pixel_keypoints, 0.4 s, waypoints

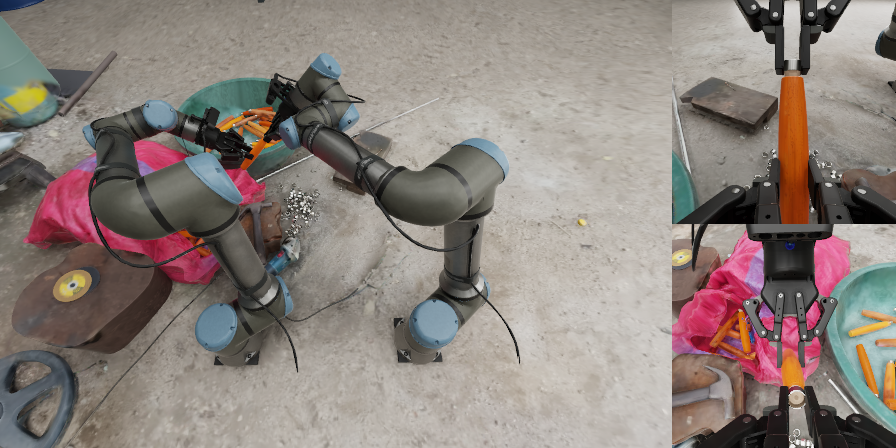R -224 -288 957, -68 40 61, -1 -84 55, 17. L -299 -247 1014, 85 28 45, 1 84 -55, 26. Camera 1006, -2 -55 -84

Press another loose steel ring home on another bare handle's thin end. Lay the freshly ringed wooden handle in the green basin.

R452340508432377512432371503 L380374500415398507416392493
